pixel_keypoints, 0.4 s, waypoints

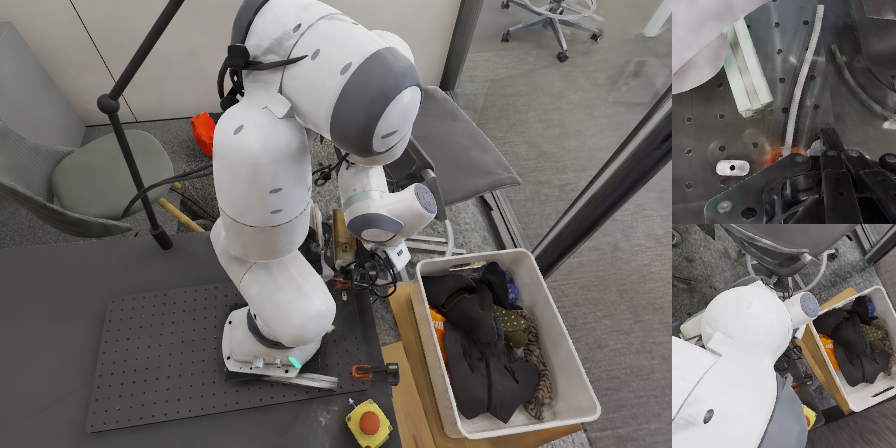R 2 114 999, -51 48 72, -4 -84 53, 0. Camera 1028, 0 -56 -83

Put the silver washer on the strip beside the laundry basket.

R521541502496579499496565504
